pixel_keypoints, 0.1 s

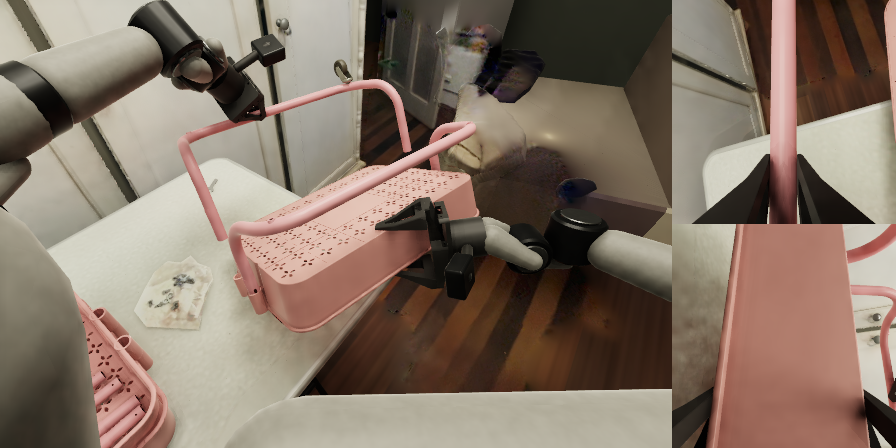R 78 37 501, -96 15 25, -24 -88 -41, 74. L -149 -214 635, 30 13 94, 57 77 -29, 16. Base. Camera 530, -2 -71 -71

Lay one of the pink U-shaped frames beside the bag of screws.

R635520500555558484549514517 L383280498426337502420327495 B500500500
